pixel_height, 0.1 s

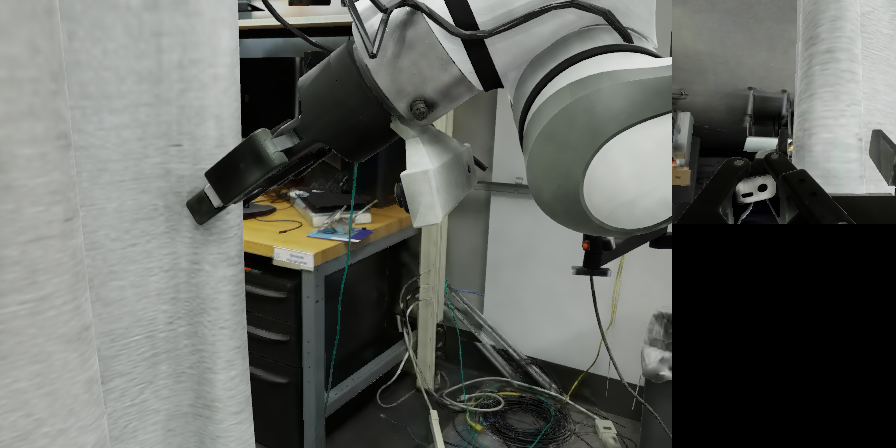R -92 105 490, -77 57 29, -35 0 -94, 60. Camera 544, 0 24 97, 100 0 0

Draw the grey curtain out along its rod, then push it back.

R234192448500500500526
